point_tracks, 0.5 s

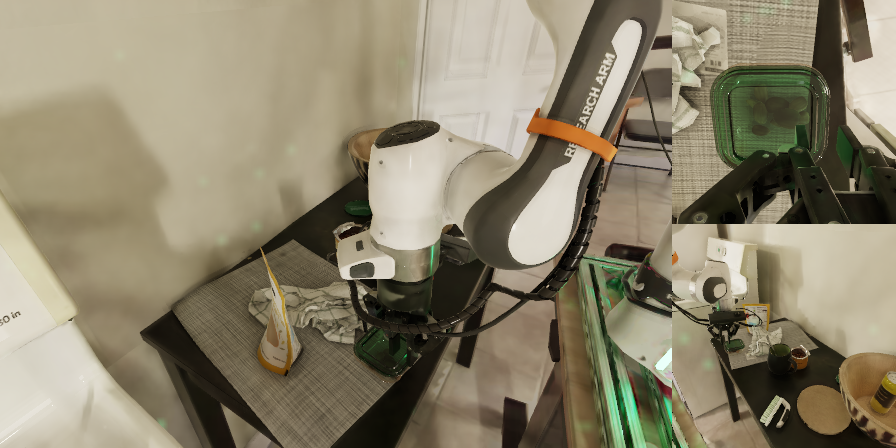R 104 197 566, 8 87 49, 72 29 -63, 28. Camera 542, -4 -84 -54
0: (404.1, 291.1, 0.507)
1: (390.4, 343.6, 0.581)
2: (416.6, 359.6, 0.551)

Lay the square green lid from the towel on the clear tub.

0: (411.8, 226.7, 0.453)
1: (395.8, 293.1, 0.528)
2: (425.3, 307.5, 0.499)
